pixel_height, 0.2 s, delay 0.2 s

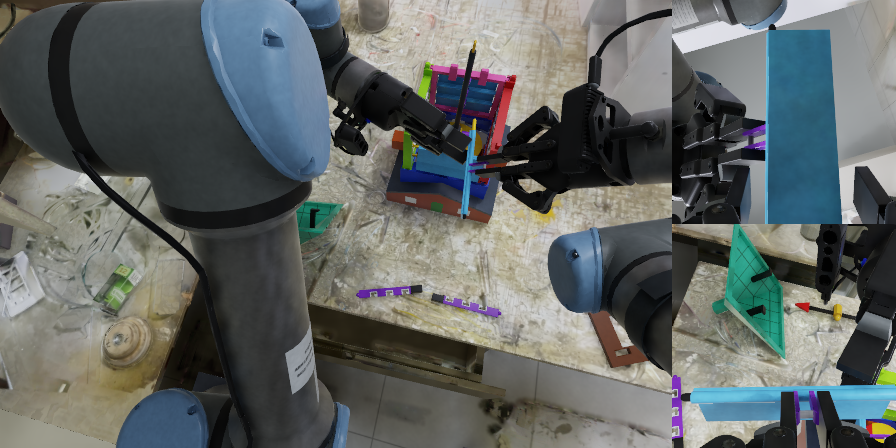R 137 535 308, -72 62 30, 18 -26 95, 13. L 113 561 353, 76 4 -65, 15 96 23, 55. Camera 885, -12 91 40, 99 13 0

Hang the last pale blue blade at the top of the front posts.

R488167350500500500487 L466152323500500500501
